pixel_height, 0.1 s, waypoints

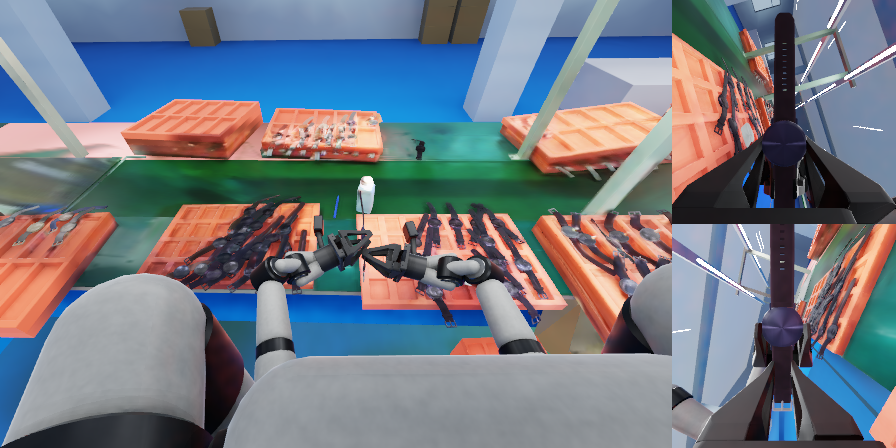R 66 516 399, -96 -7 27, 1 96 29, 18. L 68 503 440, 89 -14 43, -1 -96 -29, 43. Base. Camera 683, -1 72 70, 100 2 0

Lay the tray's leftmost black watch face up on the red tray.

R367254169499500499520 L367239178500500500489 B500500500
